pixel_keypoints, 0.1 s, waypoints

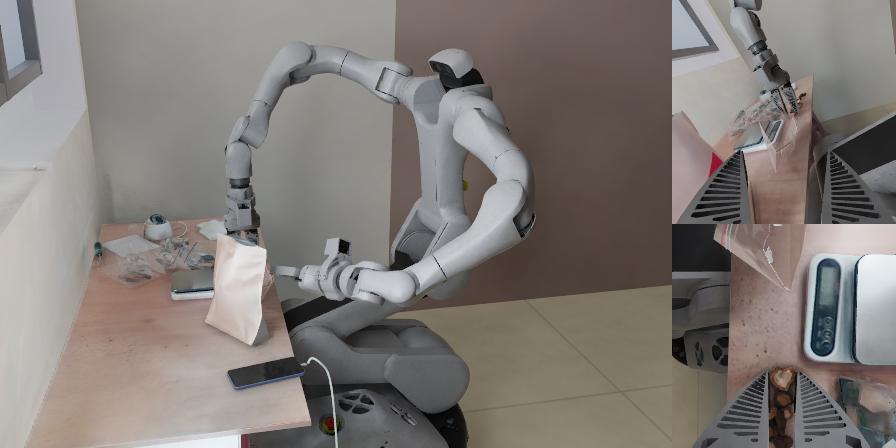R -265 124 2045, 2 96 27, -97 8 -21, 34. L -106 130 1729, -54 3 84, 81 31 50, 103. Base. Camera 834, 0 -94 -34

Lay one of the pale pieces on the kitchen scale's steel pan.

R407504499417562498401565500 L482581500479589501435568499
